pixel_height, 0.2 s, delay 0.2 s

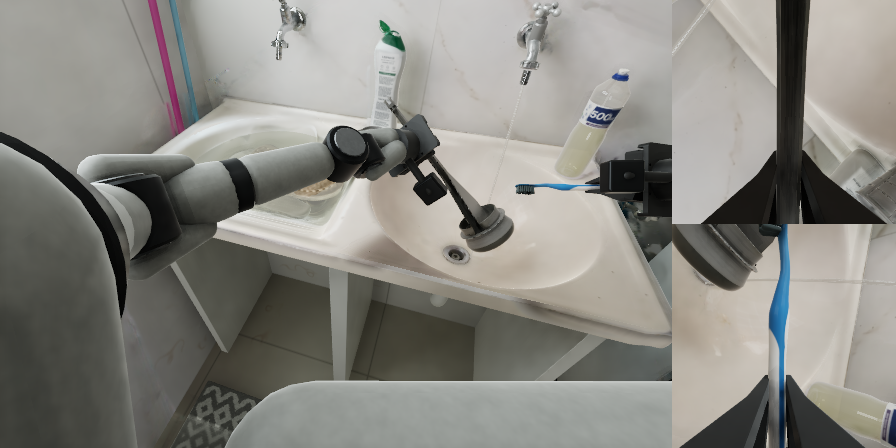R 424 354 427, -33 67 66, 2 -70 72, 10. L 173 364 562, 61 46 65, -65 75 9, 12. Base. Camera 457, -1 72 70, 100 1 0

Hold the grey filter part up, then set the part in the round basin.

R599197095486495500490 L436149093511507511488 B500500500
